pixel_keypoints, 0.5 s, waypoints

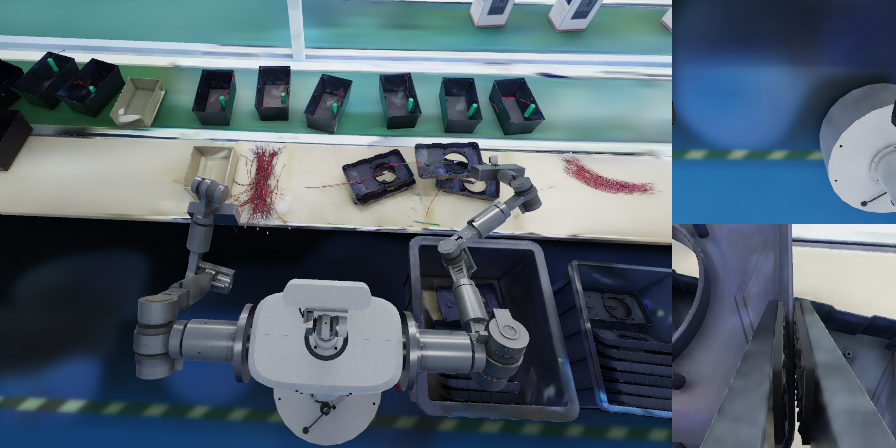R 586 -233 1484, -2 -34 94, 100 -3 1, 2. L -435 23 1447, -2 46 89, 100 5 -1, 94. Camera 1324, 1 -46 -89

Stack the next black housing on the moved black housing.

R679443506667435507669435507 L381487500
